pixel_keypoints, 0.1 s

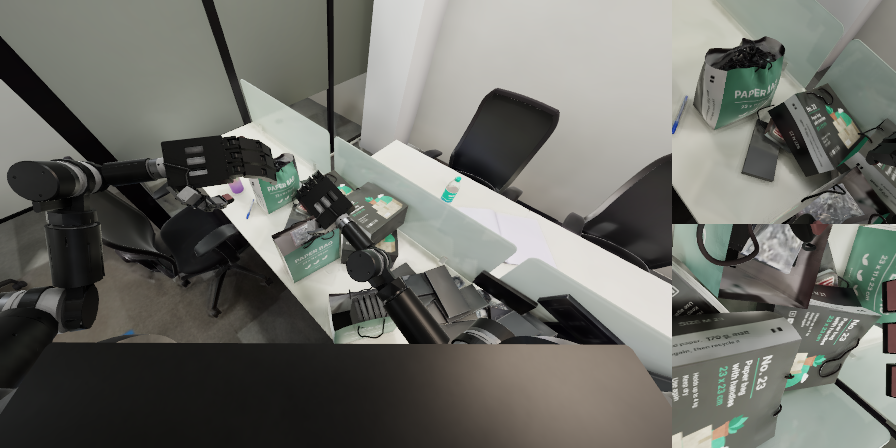R -59 -43 808, -78 19 59, 18 -84 51, 79, tips -30 90 162, -9 172 196, -11 196 172, -10 214 142. L -281 -101 659, 58 70 43, -52 72 -47, 102, tips -30 -94 162, 21 -202 202, 16 -227 177, 15 -245 146. Base. Camera 947, 0 -59 -81

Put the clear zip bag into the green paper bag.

R513468481481497487487466480t500500500i500500500m500500500r500500500 L369397500389467503417429497t500500500i500500500m500500500r500500500 B500500501
